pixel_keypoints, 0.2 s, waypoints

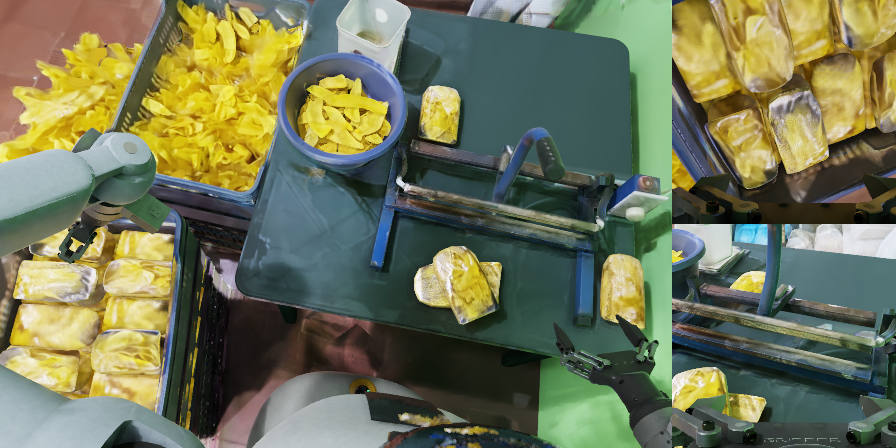R 405 155 806, -12 -57 82, 99 -11 7, 103. L -460 26 904, -56 35 76, -30 77 -57, 103. Camera 1027, 0 -33 -94

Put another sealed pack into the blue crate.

L274472475235550468280473480
